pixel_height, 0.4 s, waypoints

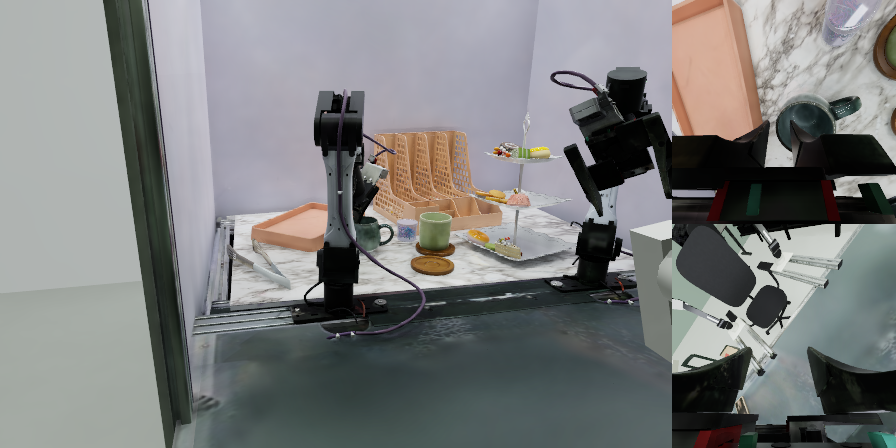R 449 181 699, -40 34 -85, -73 45 52, 88. L 50 390 1277, 22 78 58, 78 22 -59, 32. Camera 478, 0 30 95, 100 0 0

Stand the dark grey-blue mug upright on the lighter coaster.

R630197297500500500500 L354218088500500500468
